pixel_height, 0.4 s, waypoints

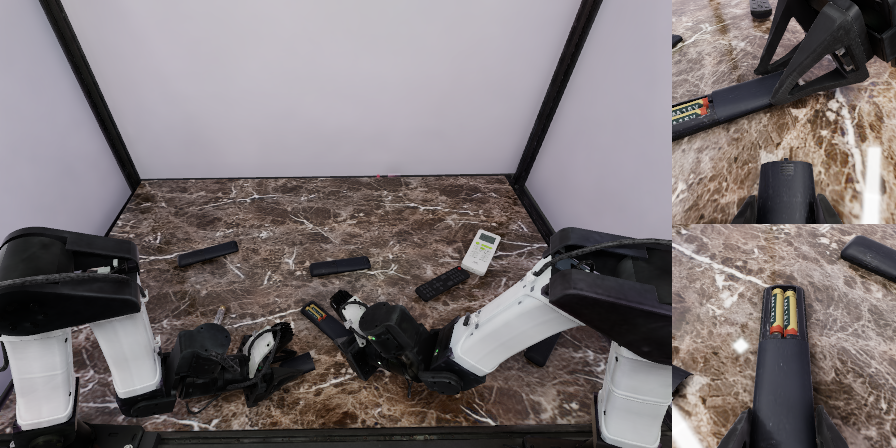R 16 642 377, -55 61 58, 71 -3 71, 37. L -82 648 327, 83 44 35, 39 1 -92, 36. Camera 663, 0 68 74, 100 1 0

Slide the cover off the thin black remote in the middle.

R344345013497497501463 L293364015500500500495
